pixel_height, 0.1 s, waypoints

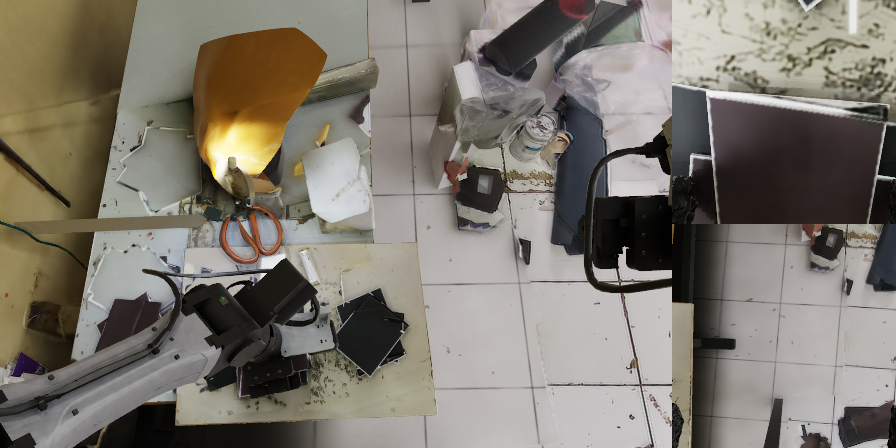R 309 494 211, -5 89 45, 100 2 5, 94. L -84 769 130, 16 98 5, 23 1 -97, 86. Camera 799, 0 92 40, 100 0 0

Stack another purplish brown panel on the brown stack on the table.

R630226305 L282349030500500499469
